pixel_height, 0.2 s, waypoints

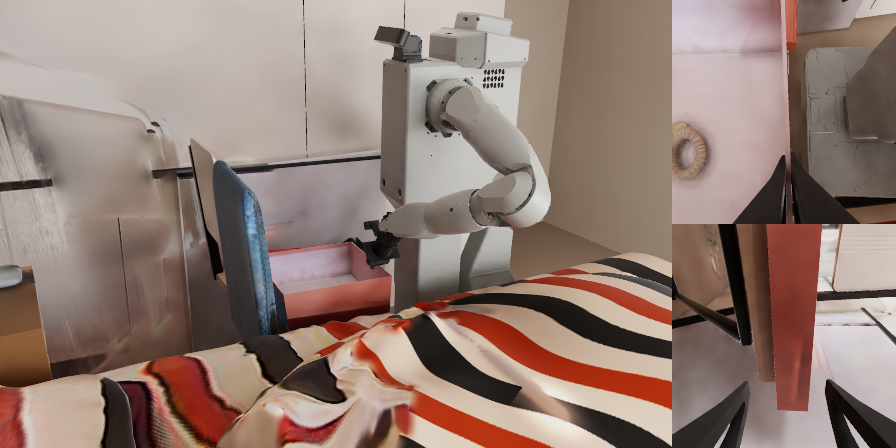R 6 946 2244, -95 1 -30, -1 -100 1, 61. L 112 789 1796, -24 80 56, 93 2 37, 4. Camera 958, 0 34 94, 100 0 0

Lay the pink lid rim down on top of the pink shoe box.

R337256012501500501501 L373265169500500500496
